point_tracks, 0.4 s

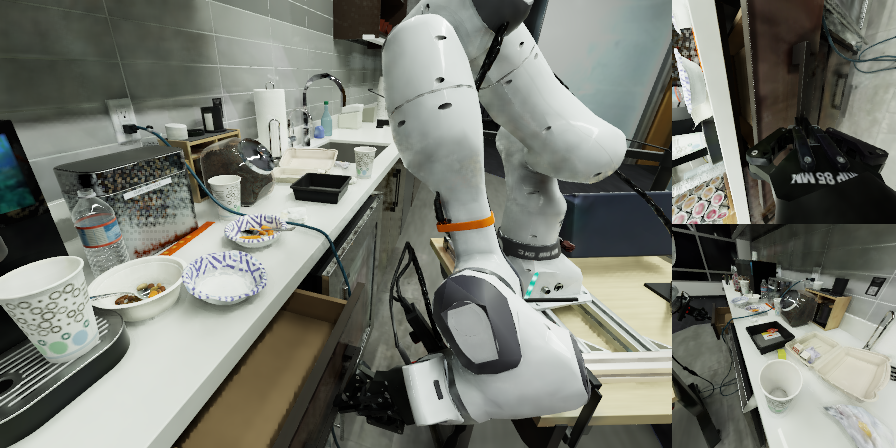R 12 298 519, -74 42 53, 57 81 16, 12. Camera 377, 0 -90 -43
0: (404.9, 393.3, 0.456)
1: (337.8, 395.7, 0.517)
2: (348.8, 409.7, 0.522)

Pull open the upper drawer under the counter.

0: (473.5, 417.1, 0.426)
1: (396.2, 421.5, 0.487)
2: (403.2, 430.6, 0.490)
